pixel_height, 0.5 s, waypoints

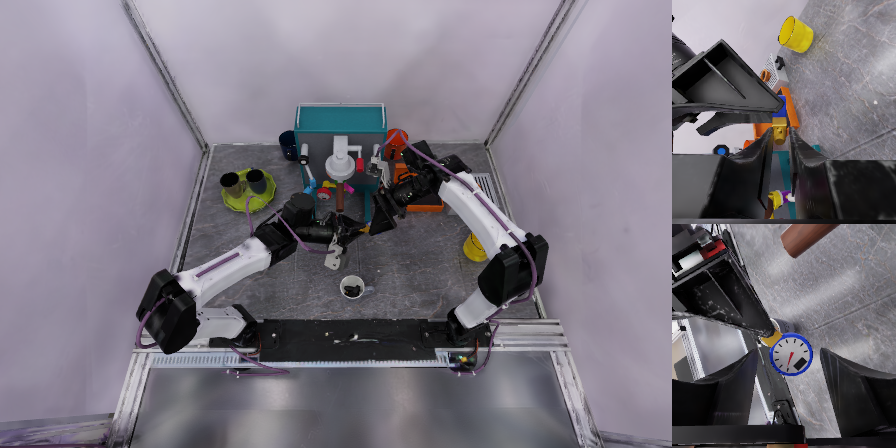R 94 722 414, -78 61 -10, 31 53 79, 68. L 55 718 394, 96 27 1, -22 83 -51, 15. Camera 951, -1 87 50, 100 1 0

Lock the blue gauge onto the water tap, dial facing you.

R376223231500500500501 L361230235501499499485
